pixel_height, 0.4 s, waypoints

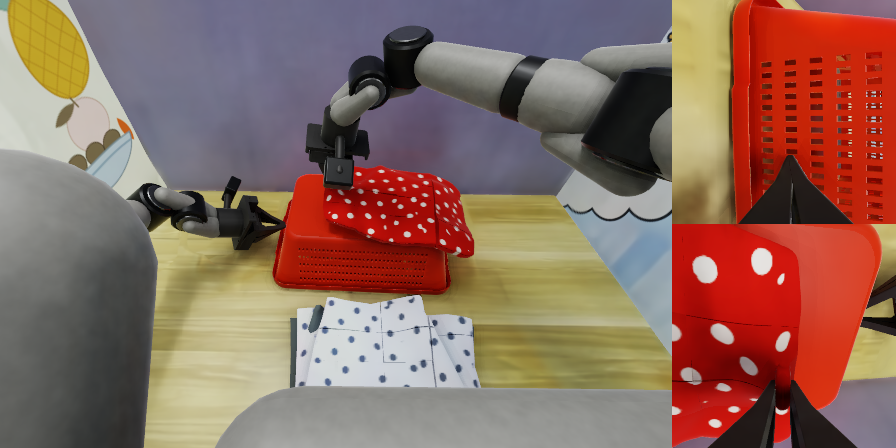R -10 376 483, -15 99 7, -99 -15 -2, 9. L -118 503 491, 82 43 38, 48 -88 -3, 0. Base. Camera 548, 0 71 70, 100 0 0

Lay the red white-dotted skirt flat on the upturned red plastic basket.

R310182163501500500491 L280225045 B500500500
